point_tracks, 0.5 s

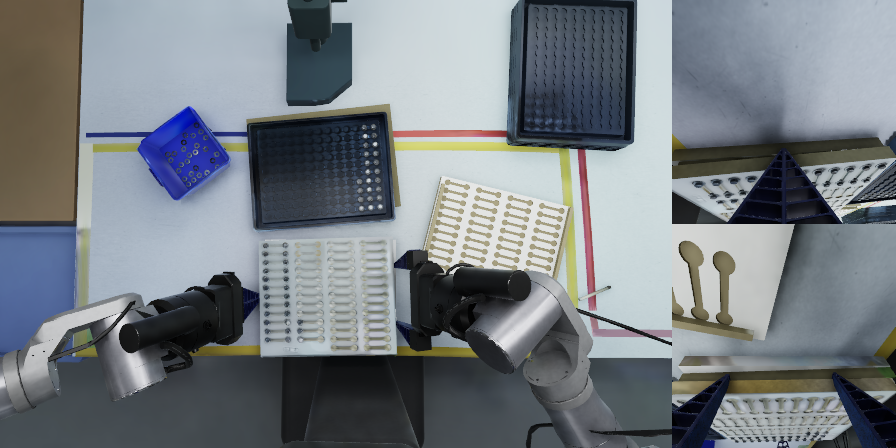R 118 134 725, -31 6 95, 3 100 -5, 103. L -152 142 742, 38 -4 93, -4 -100 -3, 0. Camera 765, -3 -4 -100
0: (432.1, 303.2, 0.611)
1: (396.5, 262.0, 0.729)
2: (398.9, 327.2, 0.722)
10: (217.0, 312.4, 0.631)
11: (257.8, 291.7, 0.741)
12: (258.2, 301.9, 0.742)

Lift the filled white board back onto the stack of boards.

0: (425.1, 305.0, 0.600)
1: (387.8, 262.7, 0.715)
2: (391.0, 329.0, 0.710)
10: (224.9, 314.7, 0.617)
11: (268.0, 293.3, 0.725)
12: (268.4, 303.7, 0.726)
